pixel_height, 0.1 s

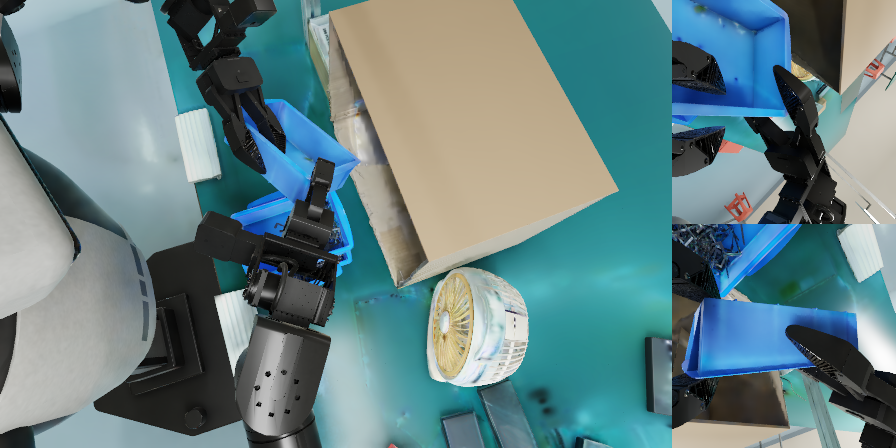R -32 646 251, 7 59 81, 36 -77 53, 62. L -103 623 267, 43 32 -84, -60 -60 -53, 32. Camera 952, 0 96 26, 100 0 0

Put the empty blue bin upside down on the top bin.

R315179305500500500460 L270163330500500500501
